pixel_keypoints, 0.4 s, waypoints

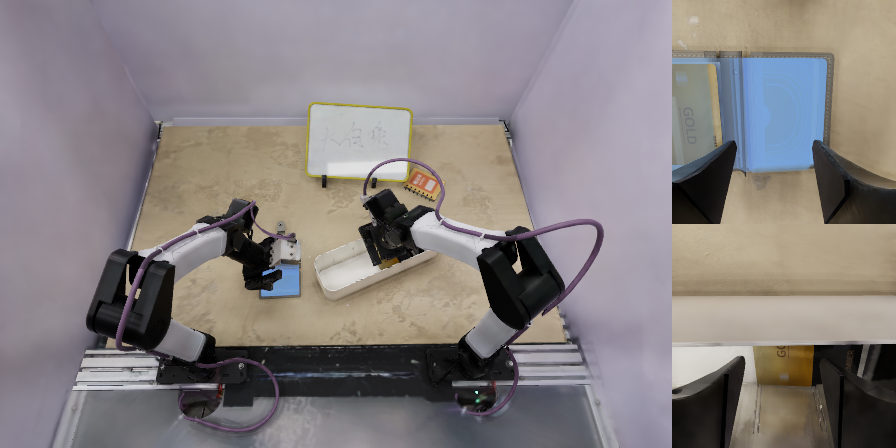R 131 77 1014, -12 15 98, 92 -36 17, 63. L -164 128 988, 55 43 72, 5 84 -54, 63. Camera 957, 1 -49 -87

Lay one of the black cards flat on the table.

R562542513537556512562540511 L401549500435600498436552502
